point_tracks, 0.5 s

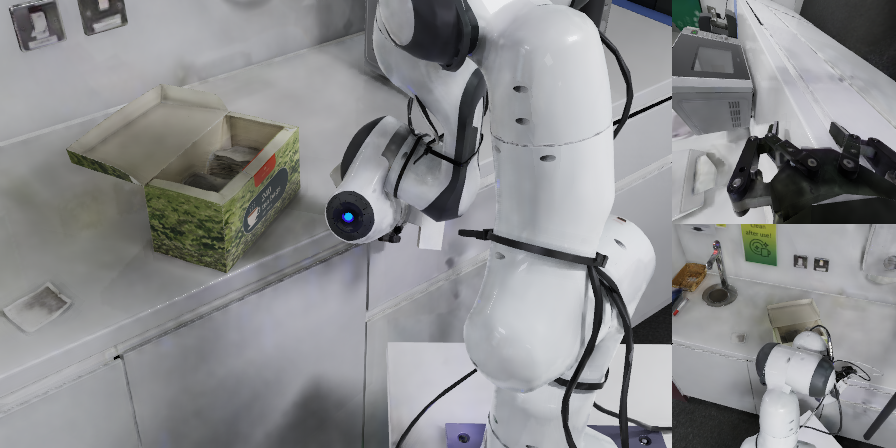R 118 -48 1423, 29 -11 95, -10 98 15, 87. Camera 784, 0 -81 -59
0: (387.9, 202.0, 1.309)
1: (407.8, 165.1, 1.415)
2: (400.7, 226.5, 1.431)

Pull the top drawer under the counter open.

0: (400.8, 218.3, 1.299)
1: (421.4, 183.0, 1.407)
2: (412.8, 244.8, 1.419)
